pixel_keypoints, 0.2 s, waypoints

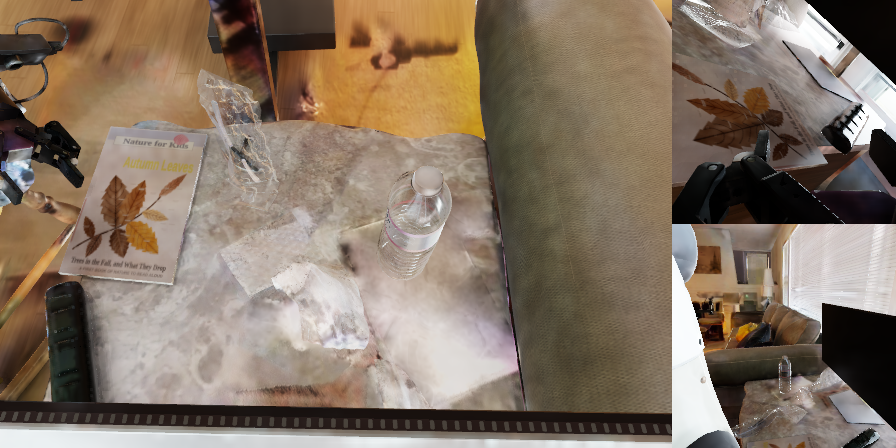R -358 -44 604, 69 71 -14, -48 31 -82, 75. Camera 575, 0 -46 -89

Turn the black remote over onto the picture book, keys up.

R167353477252446462175484490
